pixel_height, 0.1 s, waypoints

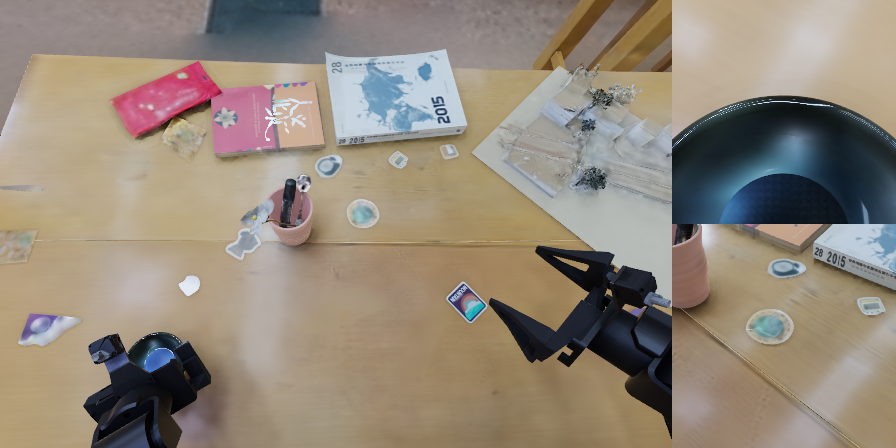R 251 419 84, -62 42 66, 74 1 68, 98. L -252 568 -21, -30 83 47, 86 3 51, 92. Camera 617, 3 94 35, 100 -3 0

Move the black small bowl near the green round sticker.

R522279198500500500502 L219343064502526498460
